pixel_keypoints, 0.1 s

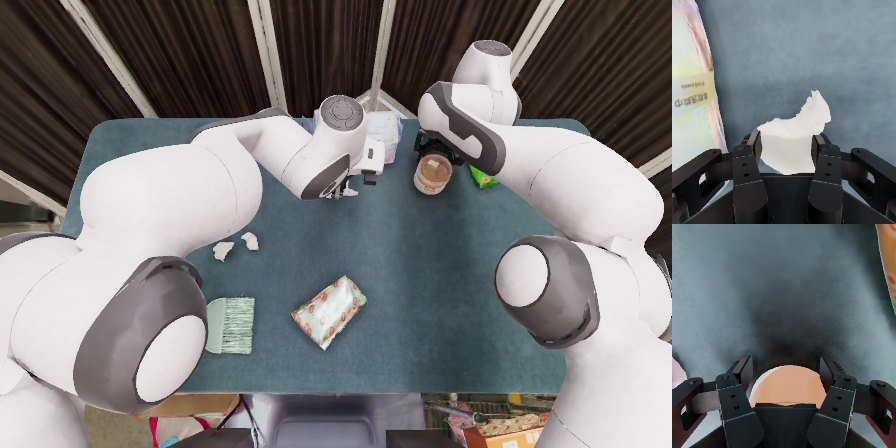R 255 -159 944, -10 50 86, 93 35 -10, 60. L 9 -102 888, 0 22 97, -11 97 -22, 42. Camera 833, 1 -38 -93

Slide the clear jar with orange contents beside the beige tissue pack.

R614394453582435459613451455 L487395437489434450490421440
